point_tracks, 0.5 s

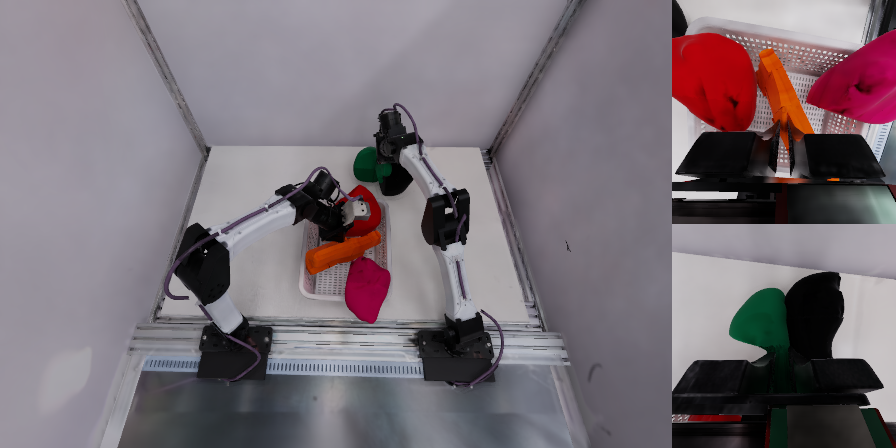R 161 -225 1115, -8 -20 98, 99 -9 6, 15. L 18 38 935, 65 37 66, 9 83 -55, 9. Camera 970, -2 -52 -85
0: (391.1, 158.9, 0.998)
1: (377.6, 159.2, 1.114)
2: (387.6, 158.4, 1.117)
10: (313.1, 221.5, 0.855)
11: (342.6, 241.4, 0.927)
12: (341.6, 232.8, 0.943)

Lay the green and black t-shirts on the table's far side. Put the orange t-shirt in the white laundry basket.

0: (390.7, 158.4, 1.009)
1: (381.1, 158.5, 1.126)
2: (386.9, 158.2, 1.127)
10: (314.8, 223.0, 0.864)
11: (344.5, 240.3, 0.937)
12: (343.8, 234.4, 0.948)
